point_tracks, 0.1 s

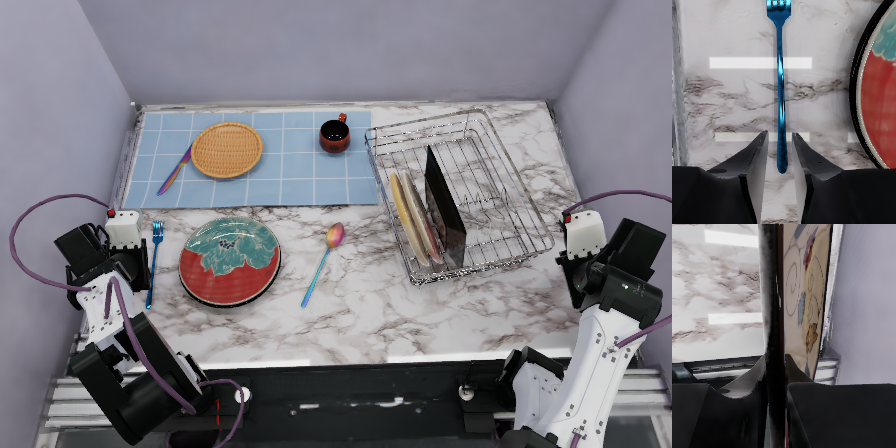R 442 115 834, 24 -6 97, 93 -26 -25, 10. L -404 100 966, -7 -18 98, 100 -4 6, 20. Camera 953, 1 -50 -86
0: (604.0, 303.5, 0.718)
1: (573.9, 290.0, 0.838)
2: (591.8, 286.1, 0.831)
10: (118.7, 290.4, 0.849)
11: (151.2, 271.7, 0.968)
12: (131.4, 272.5, 0.965)

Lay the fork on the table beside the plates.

0: (606.1, 304.2, 0.720)
1: (583.5, 293.7, 0.838)
2: (595.5, 291.2, 0.832)
10: (120.5, 293.5, 0.846)
11: (155.1, 274.9, 0.964)
12: (135.5, 275.9, 0.964)
